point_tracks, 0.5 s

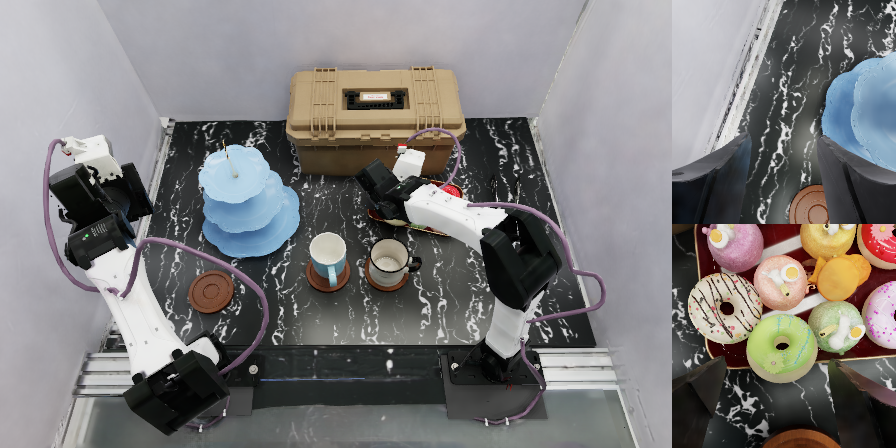R 152 -49 1012, 29 -24 93, 93 29 -22, 76. L -408 -52 812, -26 -47 84, 95 -28 13, 49. Camera 947, -3 -51 -86
0: (389.4, 214.7, 0.901)
1: (378.9, 198.8, 1.023)
2: (416.7, 209.6, 1.002)
10: (117.7, 226.6, 0.711)
11: (146.9, 192.7, 0.817)
12: (111.5, 202.3, 0.808)

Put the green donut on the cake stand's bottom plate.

0: (388.6, 221.2, 0.927)
1: (378.5, 204.9, 1.049)
2: (415.6, 215.5, 1.027)
10: (117.9, 226.5, 0.711)
11: (147.2, 192.6, 0.817)
12: (111.2, 202.4, 0.808)
